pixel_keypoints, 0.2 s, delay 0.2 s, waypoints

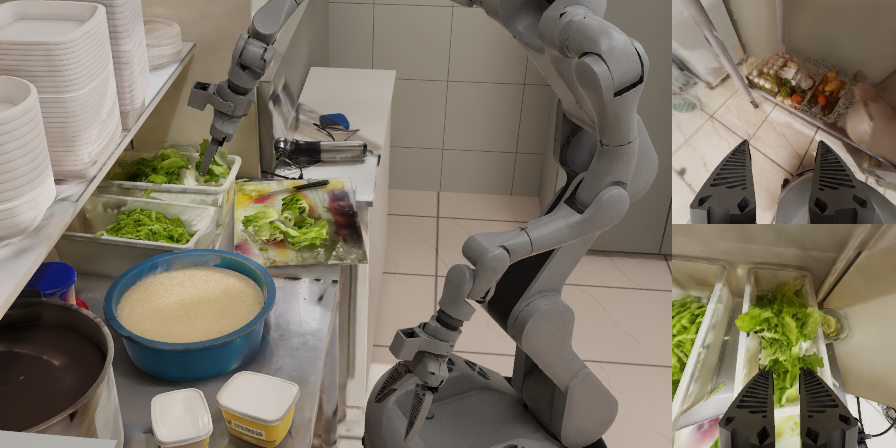R -313 -146 2109, -39 67 63, 17 -62 77, 47. L 121 407 1828, -43 86 27, -42 -46 78, 119. Base. Camera 1101, 0 -86 -52

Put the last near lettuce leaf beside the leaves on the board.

R388345493370411494377391492 L583719500541758501574823499 B500500500
